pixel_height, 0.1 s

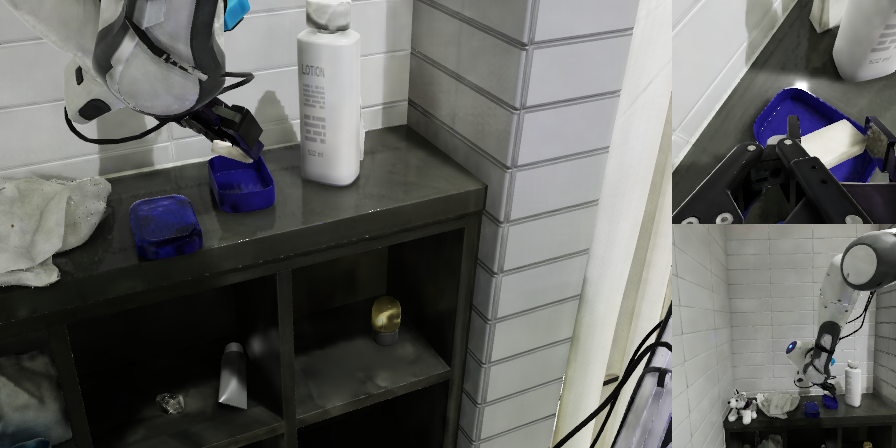R -114 371 807, 40 74 54, 80 1 -60, 50. Camera 441, 0 51 86, 100 0 0

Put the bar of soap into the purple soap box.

R241159044500499502459
